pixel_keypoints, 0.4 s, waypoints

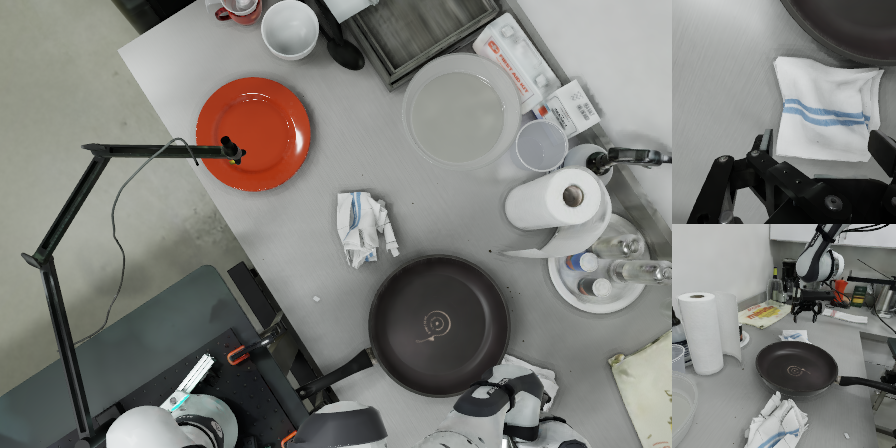R 376 396 1332, 2 8 100, 47 -88 6, 85. Camera 1473, 0 -5 -100

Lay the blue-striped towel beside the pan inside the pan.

R701798509672807509692744507
